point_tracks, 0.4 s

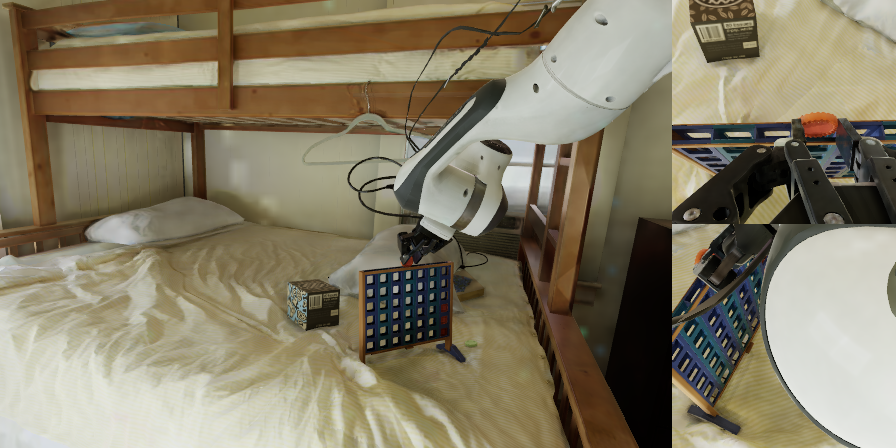R 177 82 888, -28 65 71, 92 -2 38, 29. Camera 609, 4 -98 -20
0: (433.9, 226.0, 0.803)
1: (401.6, 259.0, 0.879)
2: (419.1, 257.7, 0.898)

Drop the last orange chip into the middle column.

0: (434.3, 229.1, 0.805)
1: (407.9, 260.6, 0.888)
2: (415.0, 259.9, 0.896)
